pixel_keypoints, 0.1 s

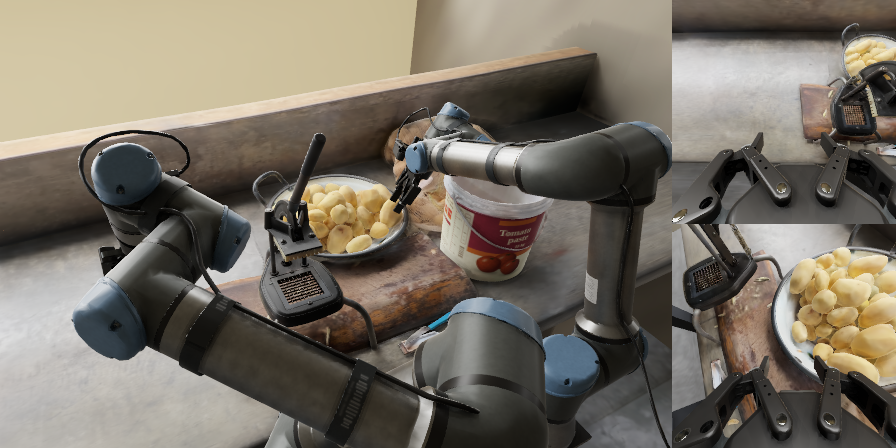R 172 -55 1342, -48 78 40, -3 -47 88, 70. L -316 76 803, -23 44 87, 89 -26 37, 88. Camera 980, 0 -80 -60

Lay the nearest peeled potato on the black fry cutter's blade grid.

R565433544549492540541476532
